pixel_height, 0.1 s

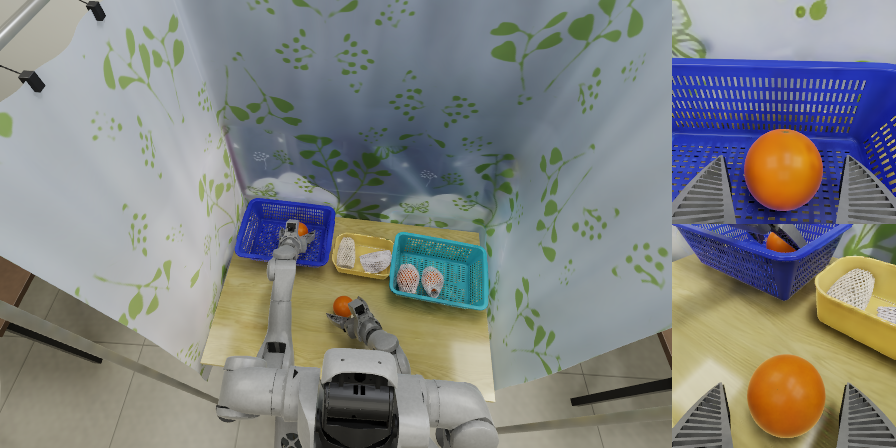R 52 1289 437, -34 71 62, 87 0 49, 119. L -130 1284 751, 6 68 73, 100 0 -8, 119. Camera 1333, 2 85 52, 100 -2 0

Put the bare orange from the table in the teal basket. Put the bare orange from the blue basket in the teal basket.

R344307041500499500499 L298232046500500500500
